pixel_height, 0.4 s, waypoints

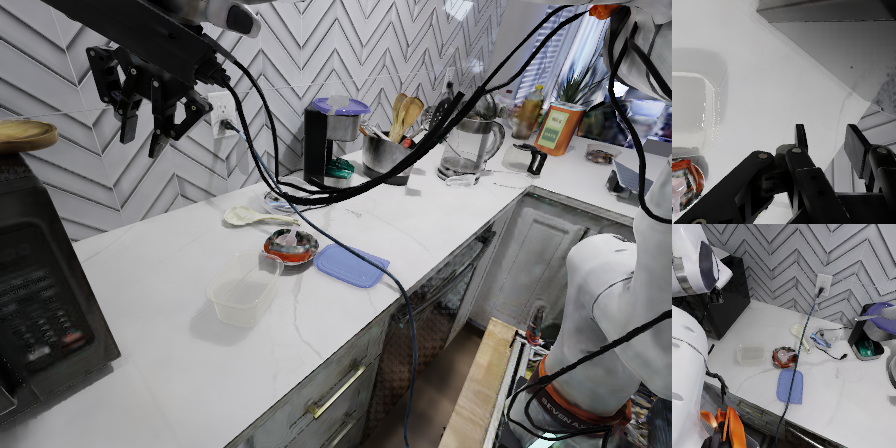R -238 155 406, -41 91 6, -90 -41 12, 34. Camera 504, 4 55 84, 100 -7 0

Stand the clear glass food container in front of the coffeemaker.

R207225191491509457499
